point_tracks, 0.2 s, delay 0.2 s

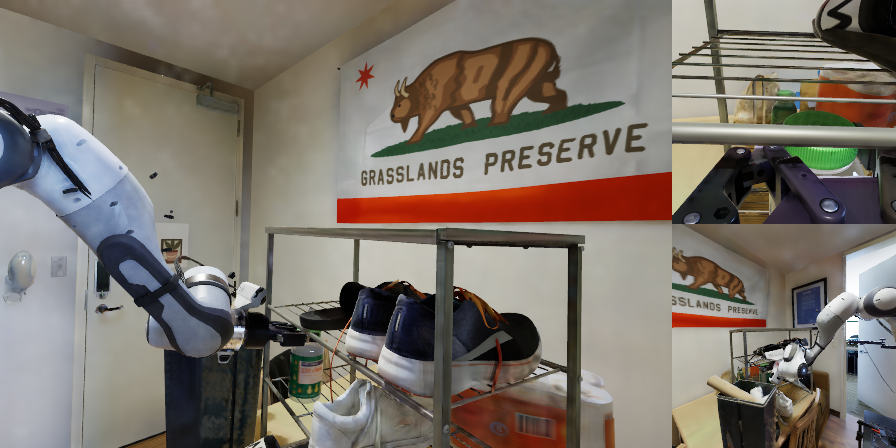R -65 267 787, 85 21 48, 50 -4 -86, 59. Camera 624, 3 -100 2
0: (261.8, 331.7, 0.729)
1: (302.7, 330.1, 0.821)
2: (316.7, 338.3, 0.753)

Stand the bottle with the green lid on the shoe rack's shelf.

0: (260.9, 333.0, 0.728)
1: (299.6, 330.0, 0.832)
2: (318.7, 341.4, 0.739)
